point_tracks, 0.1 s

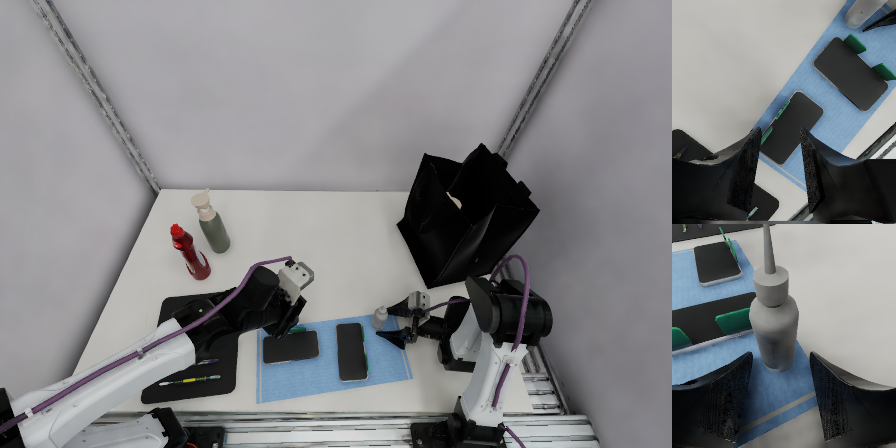R 125 260 841, -96 -17 21, 27 -74 62, 60. L -105 203 717, 47 5 88, 72 55 -42, 37. Camera 842, 2 -62 -79
0: (428.9, 332.9, 0.816)
1: (380.0, 336.1, 0.817)
2: (385.4, 308.2, 0.866)
10: (252.4, 325.5, 0.612)
11: (298.2, 322.0, 0.705)
12: (281.6, 305.0, 0.729)

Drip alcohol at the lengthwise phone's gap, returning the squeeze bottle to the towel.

0: (443.2, 334.5, 0.795)
1: (392.5, 333.5, 0.801)
2: (399.8, 305.5, 0.848)
10: (252.3, 325.6, 0.612)
11: (301.6, 325.7, 0.700)
12: (278.3, 301.9, 0.734)
